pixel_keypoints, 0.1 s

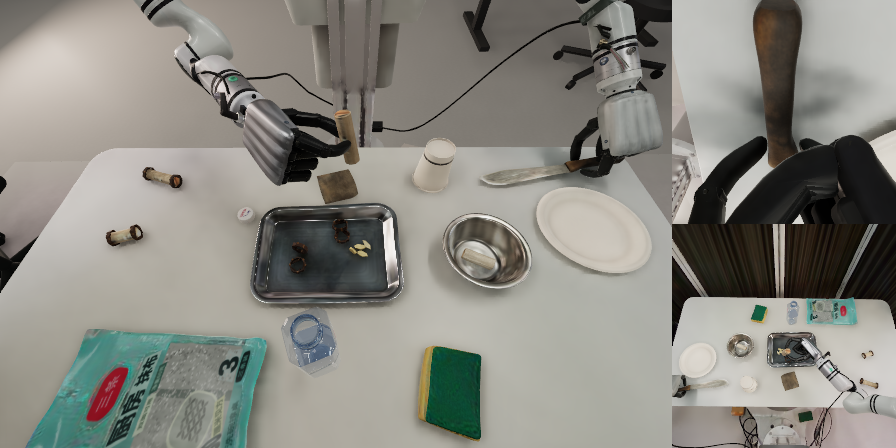R 13 -117 393, 97 -24 -7, 13 71 -69, 20, tips -32 95 115, -51 112 136, -39 71 78, -49 76 61, -64 78 50. L 493 -119 583, -36 50 78, 15 86 -49, 23, tips 20 95 119, 42 117 141, 33 73 79, 47 77 69, 61 81 58. Camera 469, -4 -54 -84

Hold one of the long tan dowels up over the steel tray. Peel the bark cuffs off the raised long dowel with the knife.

R435407528513363486516374523t500500500i500500500 L806351521745436510728401525t500500500i500500500r500500500
